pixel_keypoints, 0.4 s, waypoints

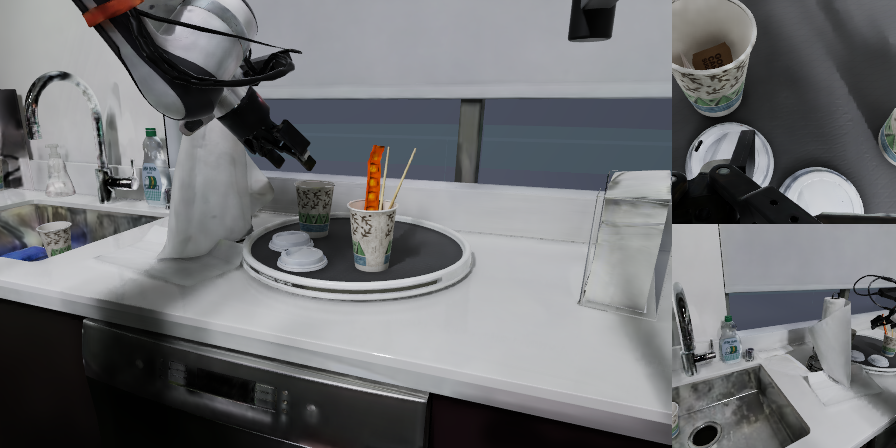R -70 -103 796, 56 54 63, 68 14 -72, 83. Camera 310, 0 -96 -27

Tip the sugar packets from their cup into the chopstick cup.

R421407614442446610478456632
